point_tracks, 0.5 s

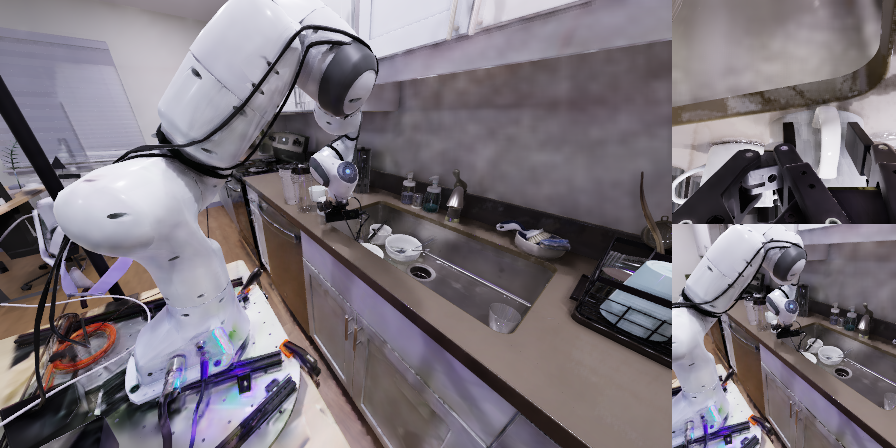R -29 -62 965, -19 29 94, -96 13 -24, 42. Camera 412, -1 -89 -45
0: (334.6, 200.2, 0.853)
1: (336.2, 209.7, 0.973)
2: (323.1, 211.2, 0.958)

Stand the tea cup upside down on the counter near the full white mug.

0: (335.6, 195.4, 0.825)
1: (337.4, 205.9, 0.945)
2: (323.8, 207.5, 0.930)
